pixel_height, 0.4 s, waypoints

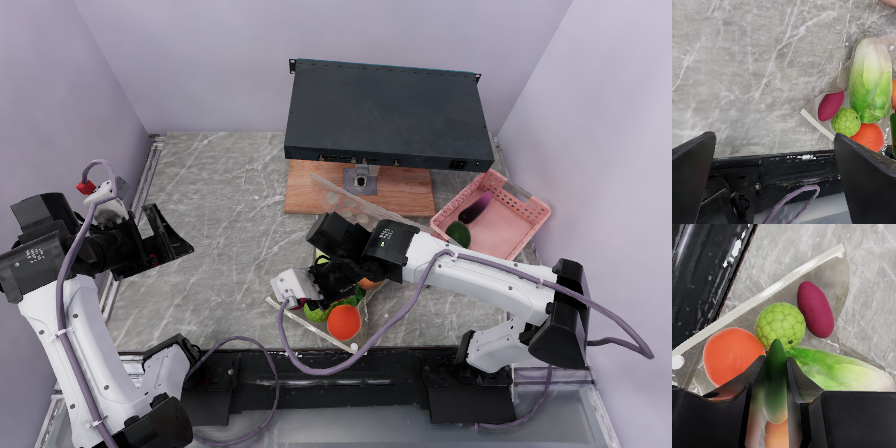R -17 681 238, -56 81 -16, -45 -14 88, 15. L -301 595 291, 26 72 64, 89 -43 12, 88. Camera 855, 2 86 52, 100 -2 0

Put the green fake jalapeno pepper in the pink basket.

R318294187503499503485 L168253260500500500501
